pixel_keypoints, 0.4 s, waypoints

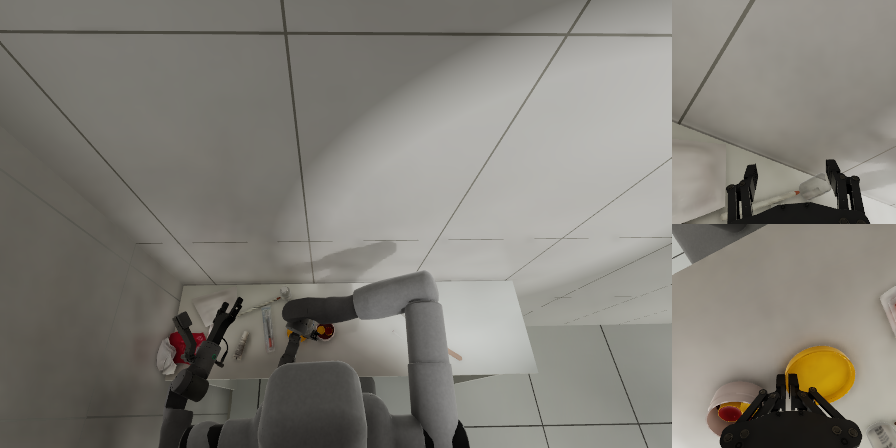R -98 372 1138, -2 48 88, -94 -32 15, 4. L -327 249 1072, 23 -71 67, 74 -32 -59, 72. Camera 1192, 2 -48 -88

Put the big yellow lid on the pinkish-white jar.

R471652488473666489469663487 L379671500406614497388622503
